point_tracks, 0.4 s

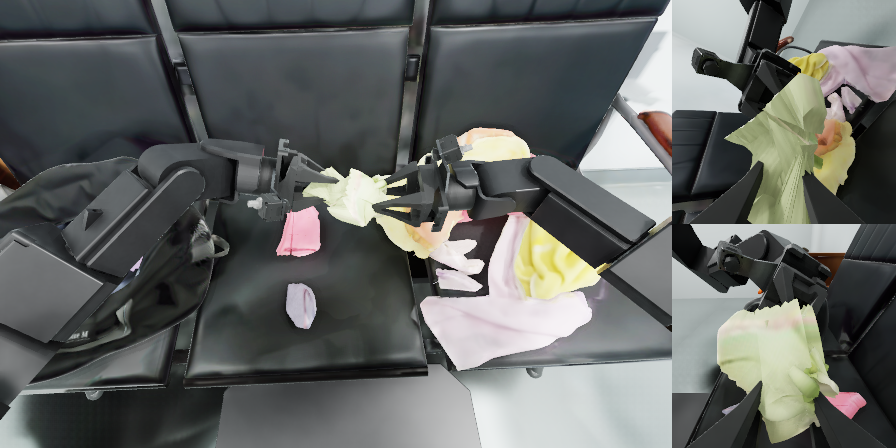R 64 -40 458, -99 7 9, -2 -86 52, 32. L -1 -54 448, 97 12 21, -21 86 47, 22. Base. Camera 647, 0 -51 -86
0: (458.5, 191.5, 0.447)
1: (379.4, 212.2, 0.445)
2: (376.5, 184.7, 0.472)
10: (252.9, 175.2, 0.423)
11: (332.3, 200.3, 0.458)
12: (338.2, 174.7, 0.438)
base: (0.000, 0.000, 0.000)

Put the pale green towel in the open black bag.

0: (458.2, 192.2, 0.449)
1: (380.6, 224.1, 0.436)
2: (375.5, 175.6, 0.484)
10: (253.3, 177.3, 0.424)
11: (333.8, 196.2, 0.454)
12: (336.7, 184.1, 0.445)
